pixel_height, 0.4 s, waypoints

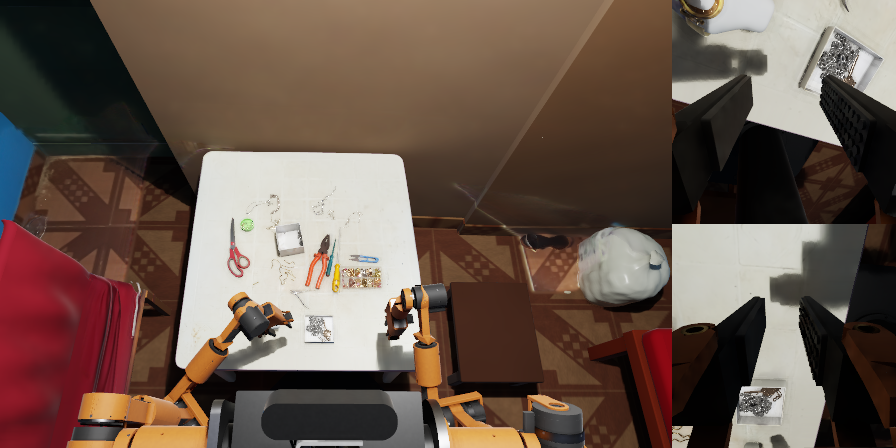R 188 1352 286, 0 100 0, 8 0 -100, 23. L -135 1359 286, 22 98 1, 89 -21 41, 45. Camera 1496, 2 91 42, 100 -2 0

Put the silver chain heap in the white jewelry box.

R389329144500500500502 L307333114534543525486
